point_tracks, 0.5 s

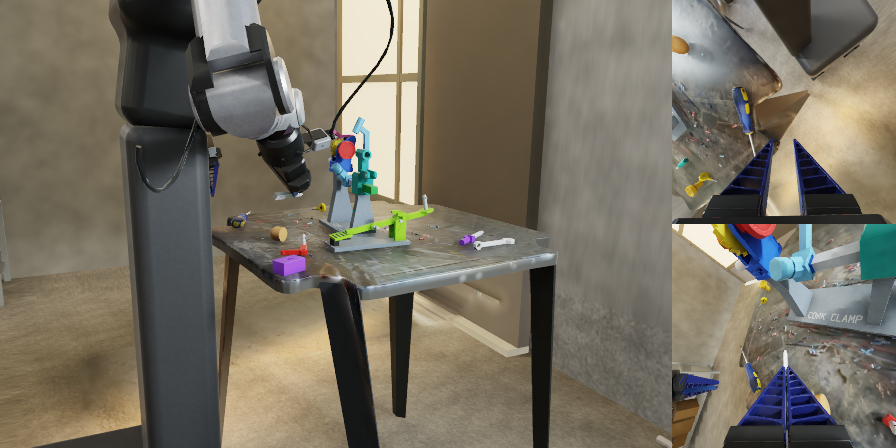R -91 -70 1344, 14 43 89, 59 69 -42, 4. L -323 -73 1518, 22 97 -6, -94 22 26, 29. Camera 325, 0 -98 -22
0: (282.9, 164.3, 1.237)
1: (291.5, 188.7, 1.349)
2: (297.7, 196.1, 1.339)
10: (196.2, 147.7, 1.524)
11: (197.4, 196.8, 1.524)
12: (214.9, 192.1, 1.511)

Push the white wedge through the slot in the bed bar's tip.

0: (287.6, 166.3, 1.203)
1: (302.7, 188.0, 1.315)
2: (305.1, 195.9, 1.307)
10: (185.7, 146.6, 1.494)
11: (182.7, 194.6, 1.465)
12: (200.9, 191.7, 1.469)
